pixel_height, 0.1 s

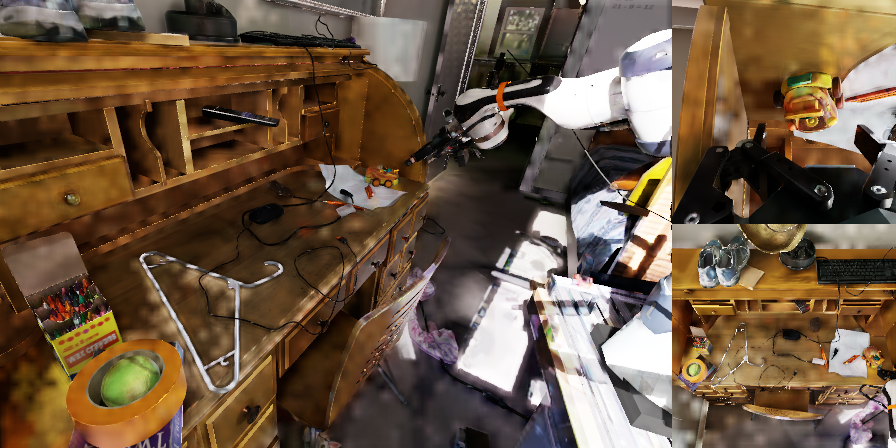R 278 351 1122, -67 68 31, -44 -2 -90, 84. Camera 445, 3 48 88, 100 -7 0

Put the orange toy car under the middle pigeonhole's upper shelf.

R404160098502495501499
